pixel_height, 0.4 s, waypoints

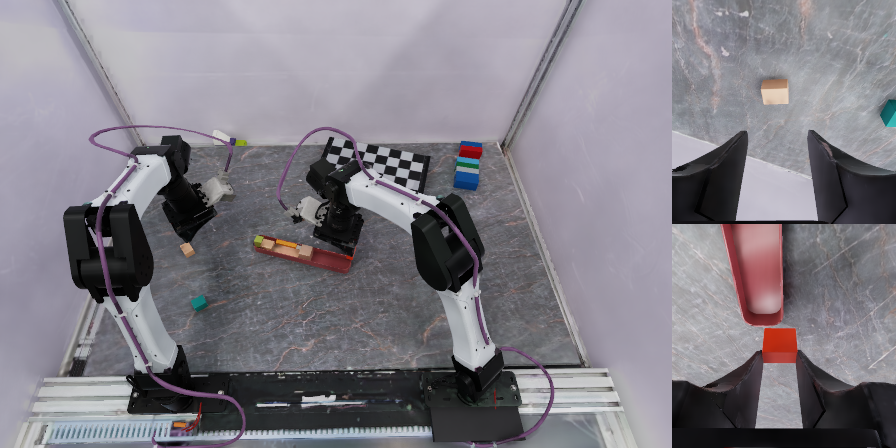R 33 833 511, -10 99 4, 30 -1 95, 29. L -364 808 543, 6 99 9, 54 4 -84, 49. Camera 906, 0 82 57, 100 0 0

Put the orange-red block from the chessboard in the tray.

R344248082504499503490 L184237067495494499501
